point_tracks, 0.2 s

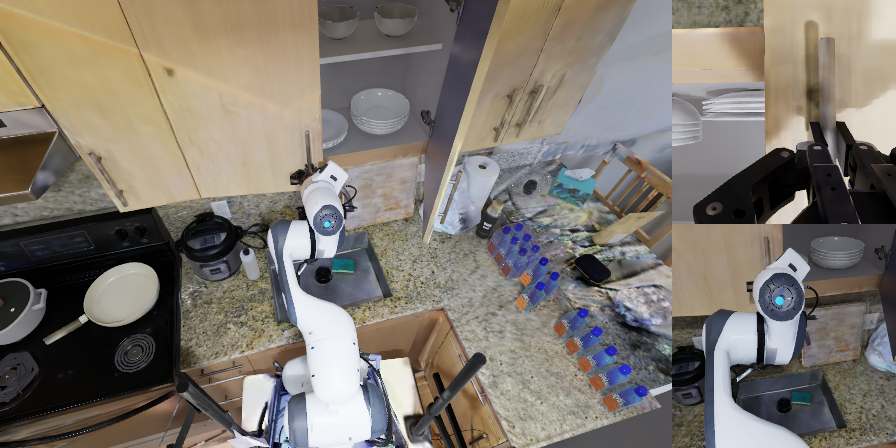R -80 -169 1086, -17 -48 86, -98 14 -12, 12. Camera 1596, 0 -63 -77
0: (314.4, 183.6, 0.982)
1: (314.8, 167.8, 1.088)
2: (304.3, 169.1, 1.084)

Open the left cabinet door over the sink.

0: (307.6, 208.5, 0.916)
1: (305.7, 188.7, 1.019)
2: (298.8, 189.8, 1.017)
